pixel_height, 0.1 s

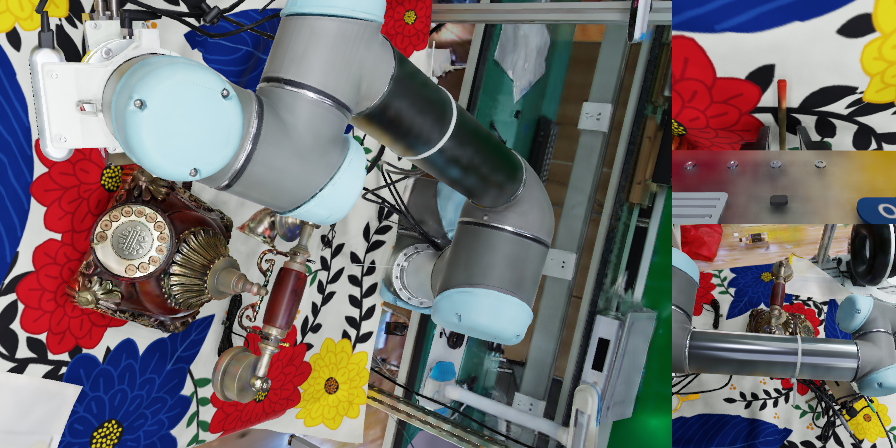R 390 631 -68, 42 91 -1, 2 0 100, 24. Camera 649, 75 58 -33, 61 -79 0

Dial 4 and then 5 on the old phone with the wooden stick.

R106082014500500500501
